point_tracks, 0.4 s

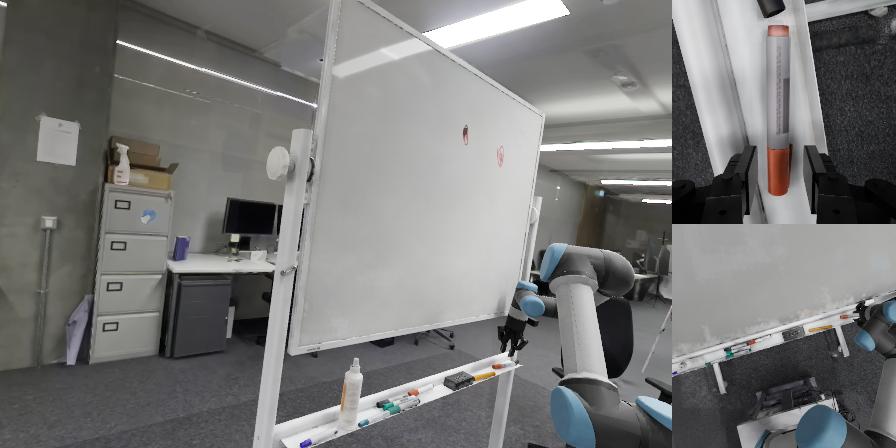R 721 533 1540, -20 96 17, 45 25 -86, 28. Camera 576, 14 -99 -5
0: (515.5, 324.4, 1.520)
1: (502.6, 347.6, 1.561)
2: (512.3, 353.7, 1.520)

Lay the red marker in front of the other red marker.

0: (513.0, 334.5, 1.536)
1: (500.6, 357.3, 1.576)
2: (510.0, 363.5, 1.535)
